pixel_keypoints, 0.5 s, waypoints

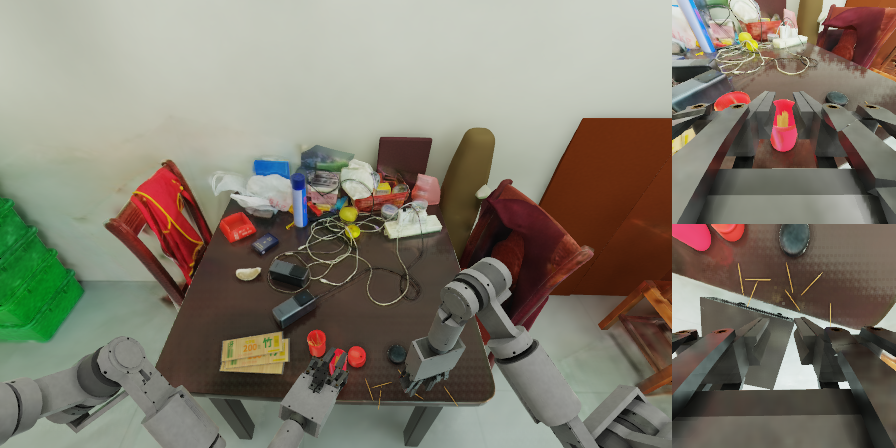R 189 370 729, 0 73 68, 96 -20 21, 27. L 3 338 815, 38 -26 89, 91 28 -31, 19. Base. Camera 900, 0 -73 -68

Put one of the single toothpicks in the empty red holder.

R593708500572747499593736501 L480748481509703481492692485
